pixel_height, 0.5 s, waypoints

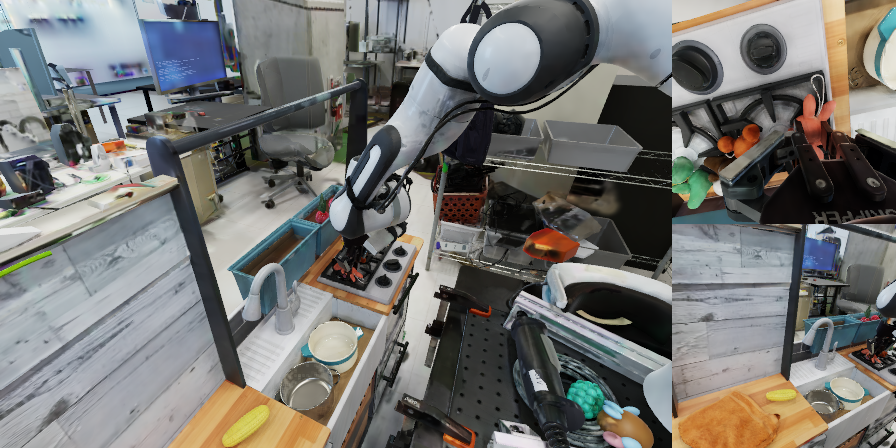R 44 597 738, -8 99 7, -64 0 -77, 24. Camera 644, 0 52 86, 100 0 0

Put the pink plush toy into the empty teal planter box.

R347231182502507504476
